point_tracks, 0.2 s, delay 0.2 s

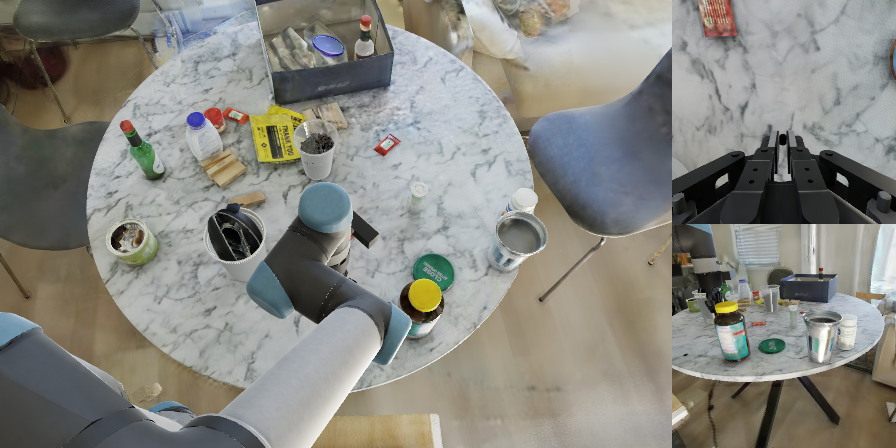R -13 107 925, 0 46 89, 70 64 -33, 7. Camera 943, 0 -46 -89
0: (327.9, 254.2, 0.819)
1: (324.2, 274.4, 0.930)
2: (334.0, 283.9, 0.921)

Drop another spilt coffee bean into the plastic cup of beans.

0: (325.8, 179.4, 0.822)
1: (323.3, 210.0, 0.932)
2: (331.1, 215.7, 0.926)
